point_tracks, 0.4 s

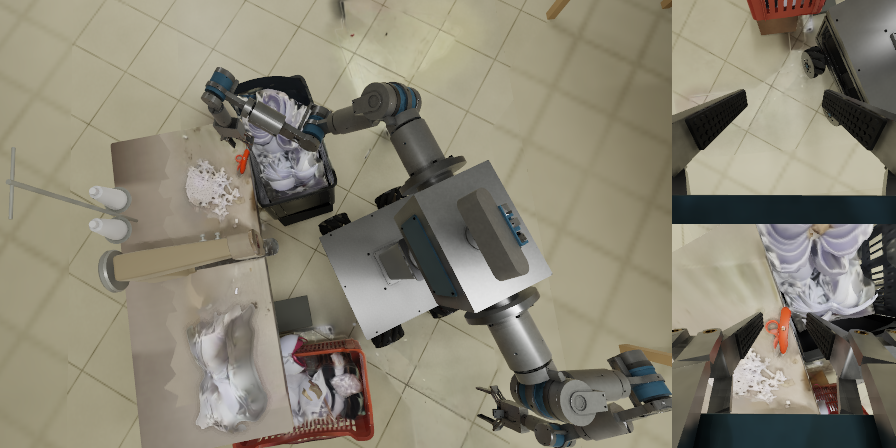R -361 -300 1387, -1 15 99, 99 15 -2, 57. L 555 692 1406, -38 15 91, 0 -99 17, 92. Base. Camera 1394, 0 -16 -99
0: (233.9, 133.6, 1.268)
1: (232.6, 144.7, 1.387)
2: (252.2, 147.6, 1.386)
10: (502.4, 411.0, 1.296)
11: (477.0, 385.9, 1.415)
12: (478.8, 416.4, 1.397)
base: (0.000, 0.000, 0.000)

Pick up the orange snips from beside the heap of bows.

0: (233.7, 133.9, 1.272)
1: (232.2, 144.8, 1.391)
2: (252.0, 147.8, 1.390)
10: (502.4, 410.9, 1.296)
11: (477.0, 385.7, 1.416)
12: (478.8, 416.6, 1.397)
base: (0.000, 0.000, 0.001)
